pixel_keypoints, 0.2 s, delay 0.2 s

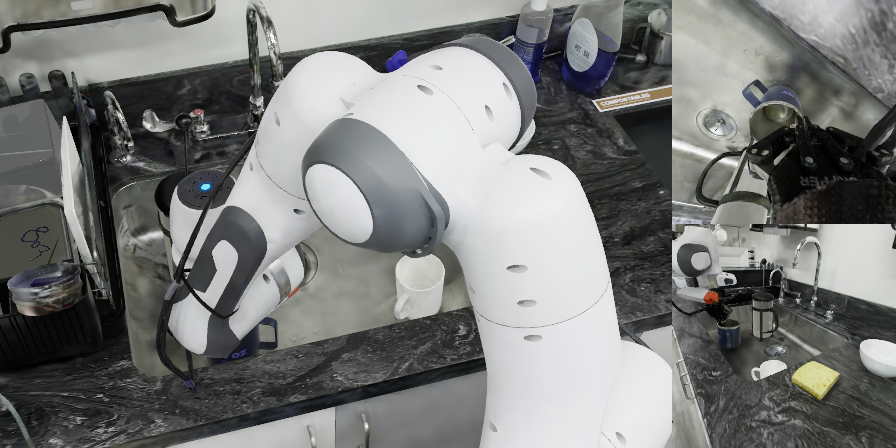R -192 164 1254, -12 60 79, -70 52 -49, 8. Camera 1001, 1 -67 -75

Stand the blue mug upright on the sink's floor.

R376617514382670513371683516
